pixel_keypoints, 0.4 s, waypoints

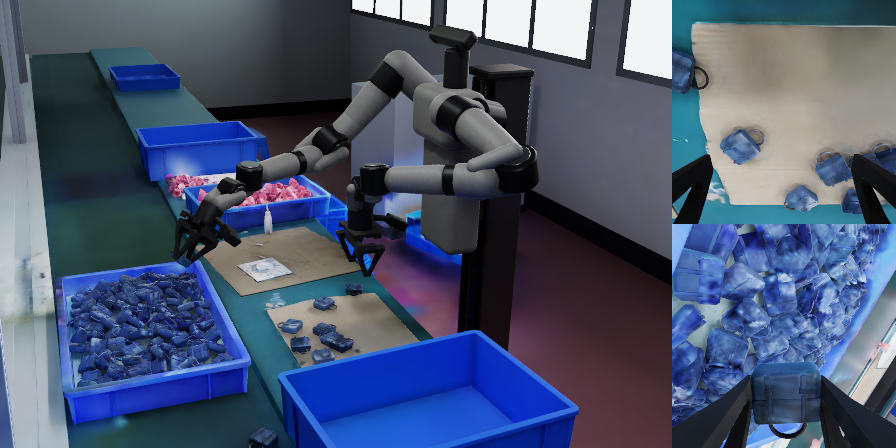R -345 75 1777, -48 86 -16, -43 -38 -82, 41. L 53 91 1769, -1 94 33, 35 31 -88, 90. Camera 841, 0 -94 -34

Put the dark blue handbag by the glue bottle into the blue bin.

R369500516348571515333558527 L523485499532572501515547498
